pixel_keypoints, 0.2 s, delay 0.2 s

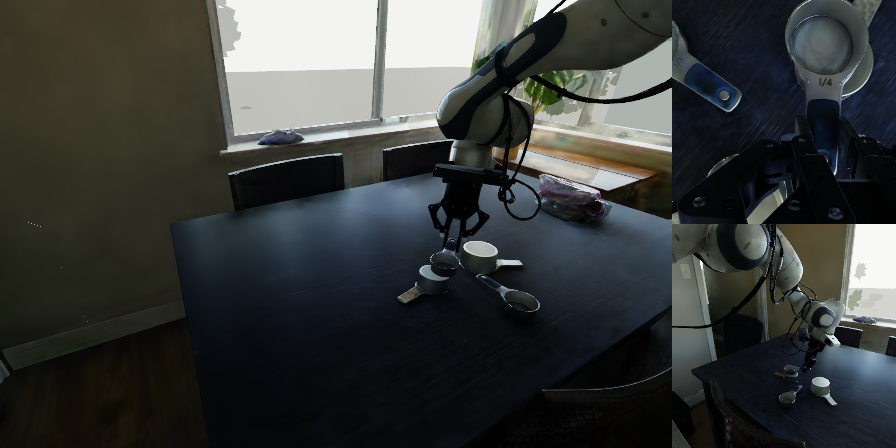R 268 49 776, -16 98 12, -90 -20 39, 24. Camera 475, 0 -89 -46

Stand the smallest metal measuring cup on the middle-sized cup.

R618462521611538527603535514
